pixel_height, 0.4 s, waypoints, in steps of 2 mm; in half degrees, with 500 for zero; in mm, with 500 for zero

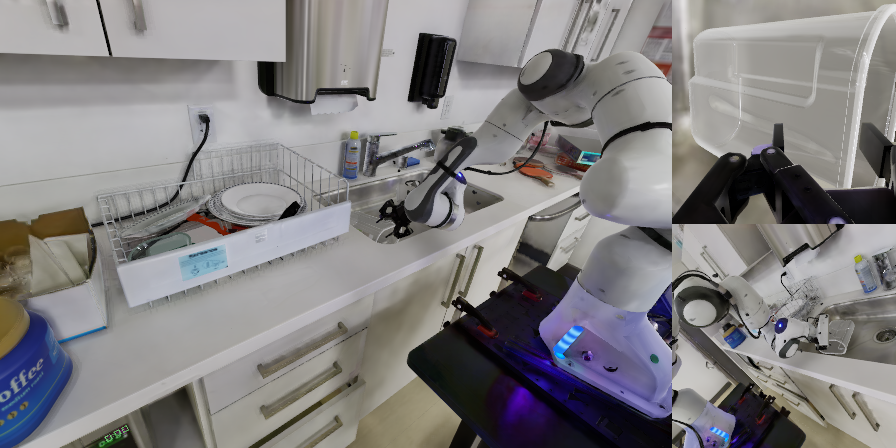R 217 584 1013, -45 79 41, 58 61 -54, 59. Camera 1252, 4 50 87, 100 -7 0

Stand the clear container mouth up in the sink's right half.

R383228334500500499499
